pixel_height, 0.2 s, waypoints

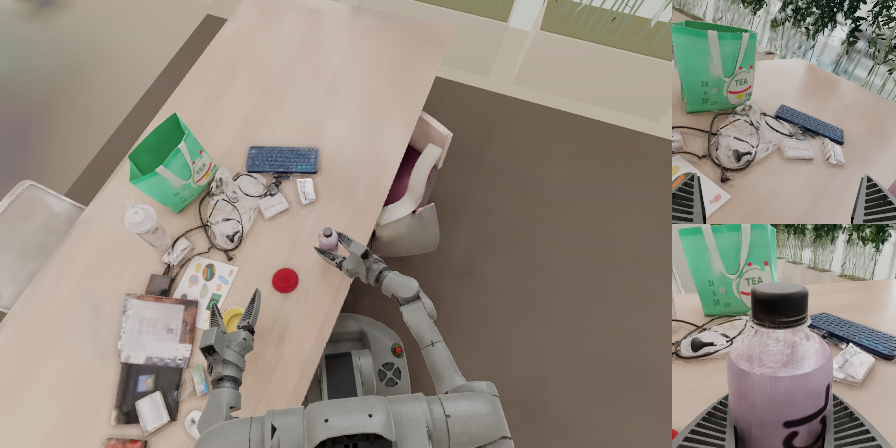R -54 1258 568, -70 34 63, 67 0 75, 70. L -287 1106 330, -8 37 92, 93 -30 21, 119. Camera 1378, -2 89 45, 100 2 0

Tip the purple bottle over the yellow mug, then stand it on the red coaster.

R326242125499500500459 L236300272500500500499
